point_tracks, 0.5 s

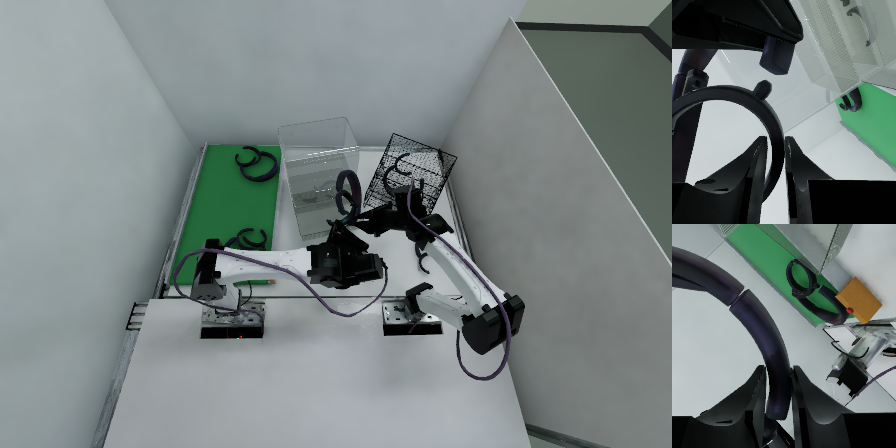R 60 -12 812, -67 -9 73, 16 95 27, 15. L 7 8 749, 15 -55 82, -42 72 56, 10. Camera 964, 4 -47 -88
0: (387.1, 223.7, 0.724)
1: (354.6, 214.7, 0.807)
2: (356.2, 225.5, 0.817)
10: (331.2, 253.8, 0.651)
11: (336.1, 230.4, 0.758)
12: (340.6, 222.9, 0.741)

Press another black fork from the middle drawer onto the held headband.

0: (387.1, 224.2, 0.723)
1: (354.7, 217.9, 0.808)
2: (355.7, 224.1, 0.813)
10: (331.7, 254.6, 0.652)
11: (336.6, 229.6, 0.756)
12: (339.6, 224.6, 0.744)
